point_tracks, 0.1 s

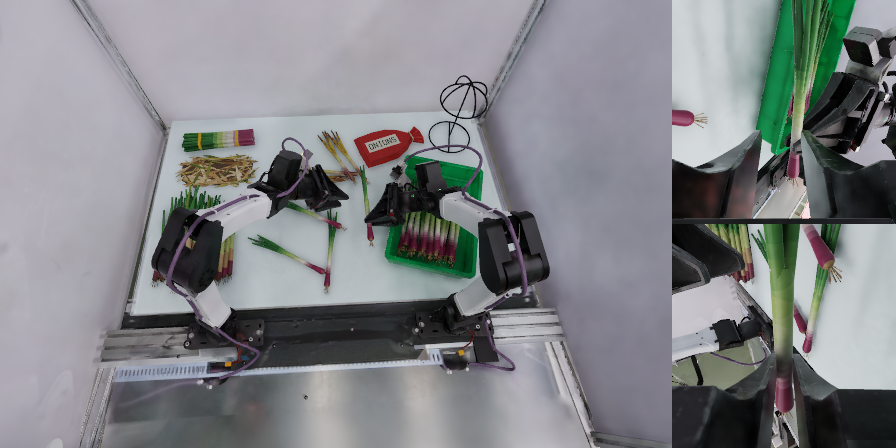R 94 -13 952, -87 11 49, 49 40 78, 13. L 11 -71 959, 77 -9 63, 52 -48 -70, 34. Camera 963, -1 -45 -89
0: (412.6, 213.6, 0.894)
1: (367.7, 216.6, 0.940)
2: (372.6, 221.5, 0.965)
10: (304.1, 200.6, 0.883)
11: (345.0, 193.2, 0.941)
12: (334.8, 203.6, 0.978)

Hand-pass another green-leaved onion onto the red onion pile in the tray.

0: (424.6, 212.7, 0.868)
1: (380.1, 217.9, 0.928)
2: (385.9, 222.0, 0.950)
10: (303.9, 201.6, 0.872)
11: (340.4, 194.5, 0.949)
12: (328.4, 205.9, 0.980)
